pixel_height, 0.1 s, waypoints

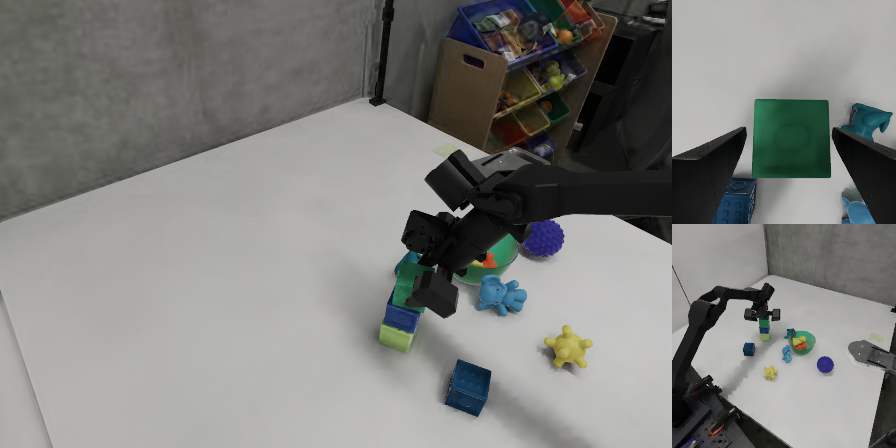R 142 531 478, -44 89 14, 33 1 94, 79. Camera 675, 1 65 76, 100 -2 0

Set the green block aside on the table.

R415284141500500500462
